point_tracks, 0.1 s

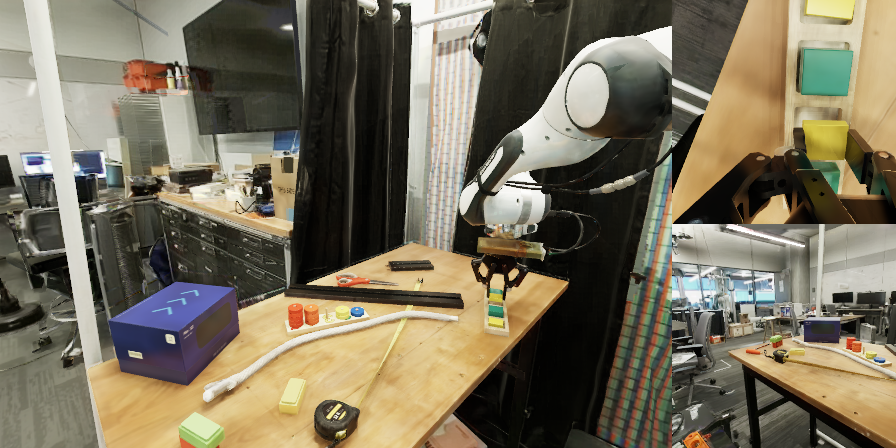R 431 189 898, 2 97 25, -92 -8 39, 30. Camera 470, -3 -97 -25
0: (500.3, 251.9, 0.868)
1: (506.3, 295.6, 0.888)
2: (485.6, 292.6, 0.908)

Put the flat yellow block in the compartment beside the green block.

0: (499.9, 256.2, 0.874)
1: (504.2, 299.7, 0.893)
2: (487.9, 297.4, 0.908)
